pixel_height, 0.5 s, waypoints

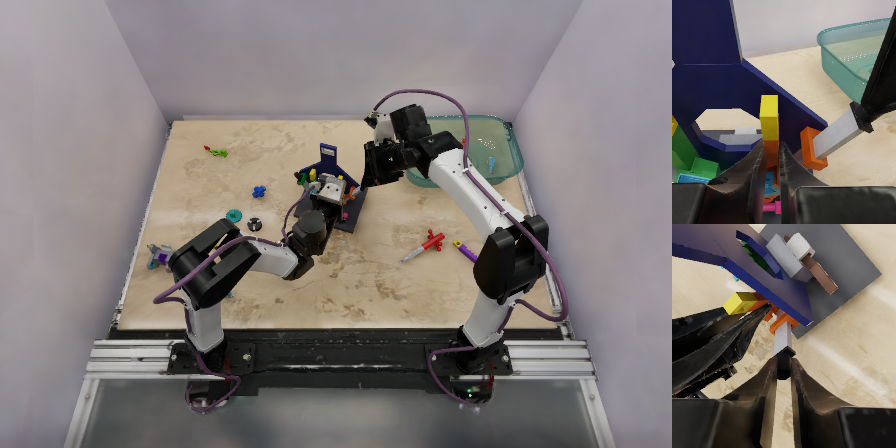R 77 756 538, -55 74 37, 80 36 48, 13. L 10 808 546, 33 -1 94, 94 -1 -33, 10. Camera 954, 0 87 48, 100 0 0

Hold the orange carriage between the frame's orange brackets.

R366182198503496497487 L338191143499499501490
